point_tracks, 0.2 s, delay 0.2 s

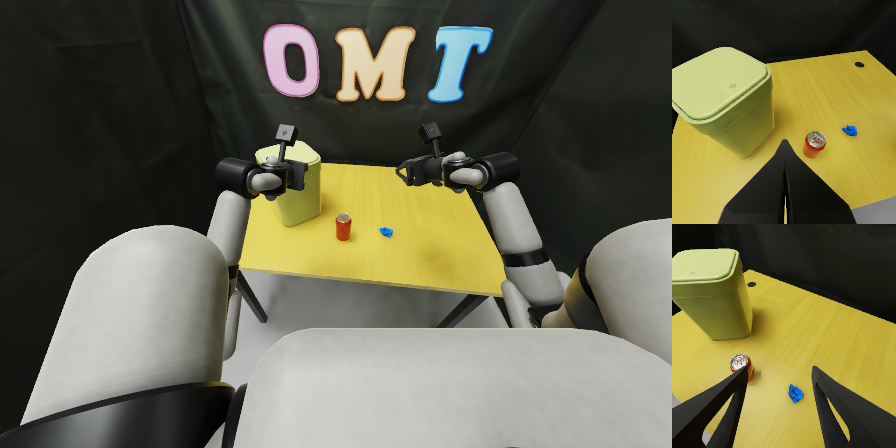R 207 -161 619, -41 -24 88, 89 -33 33, 59. L -101 -145 593, 28 -27 92, 95 23 -22, 0. Base. Camera 692, 1 -70 -72
0: (441.7, 169.6, 0.514)
1: (396.1, 172.3, 0.606)
2: (417.2, 165.8, 0.632)
10: (277.1, 174.6, 0.482)
11: (303.3, 173.0, 0.591)
12: (296.8, 171.7, 0.595)
base: (0.000, 0.000, 0.000)

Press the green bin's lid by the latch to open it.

0: (441.7, 169.6, 0.514)
1: (396.1, 172.4, 0.607)
2: (417.1, 165.9, 0.632)
10: (277.1, 174.6, 0.482)
11: (303.2, 172.9, 0.591)
12: (296.7, 171.6, 0.595)
base: (0.020, -0.001, 0.018)
